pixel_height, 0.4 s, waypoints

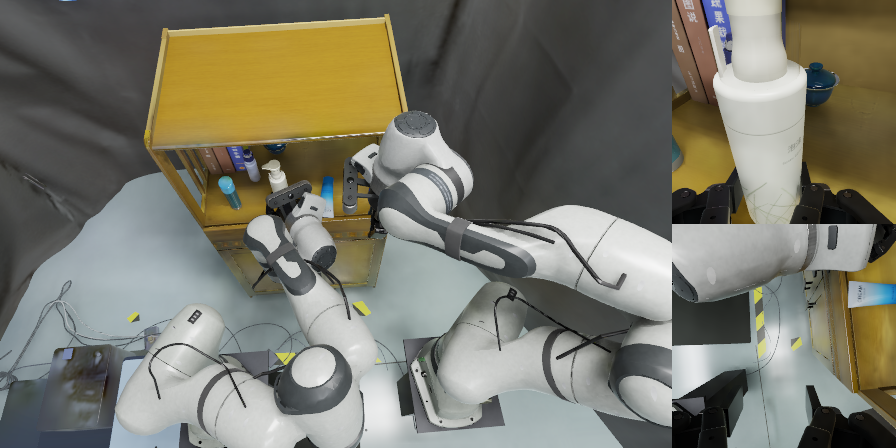R 74 859 440, -15 99 -1, 5 2 100, 56. L -179 1024 629, -39 45 81, 90 0 44, 47. Camera 1081, -1 89 46, 100 2 0

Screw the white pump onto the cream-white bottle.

R373223223500500500499 L282193037500500500466
